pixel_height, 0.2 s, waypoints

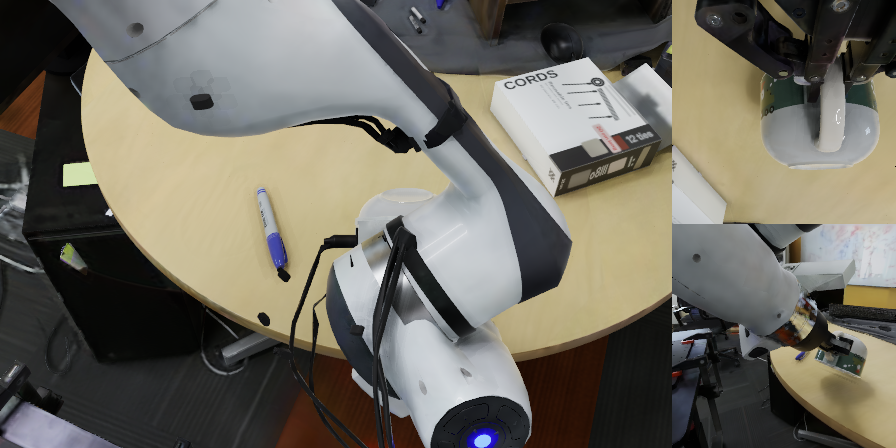R 89 692 466, -2 58 82, -100 0 -3, 15. Camera 814, 0 80 60, 100 0 0

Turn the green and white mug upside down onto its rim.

R418251131502500500485
